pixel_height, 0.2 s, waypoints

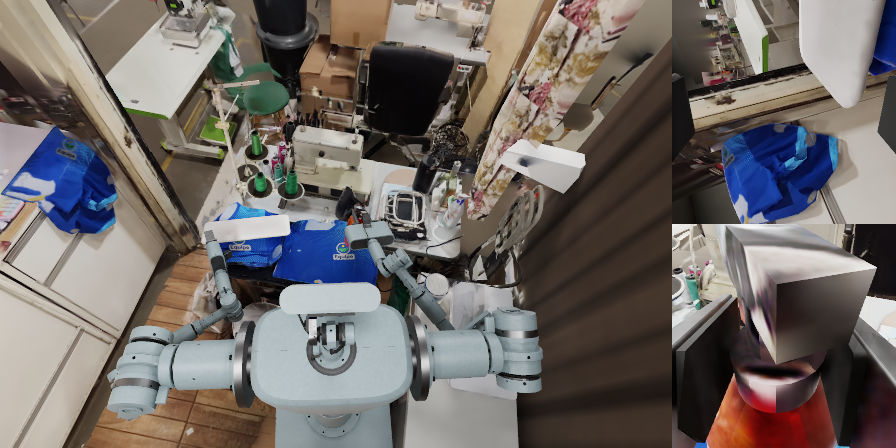R 97 1187 746, -21 36 91, 98 7 20, 35. L -454 1236 640, -42 35 84, 1 92 -39, 88. Camera 1431, 1 86 51, 100 -1 0

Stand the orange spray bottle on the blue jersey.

R329227234504477494465 L211243197500500500501
